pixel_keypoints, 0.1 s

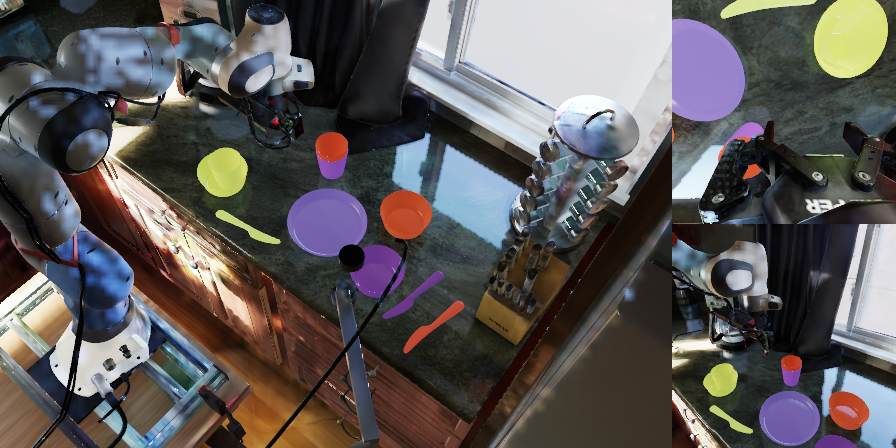R -138 -208 1505, -3 53 85, -76 -56 33, 87. Camera 1292, 0 -55 -84

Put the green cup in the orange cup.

R391326488416399486381361490
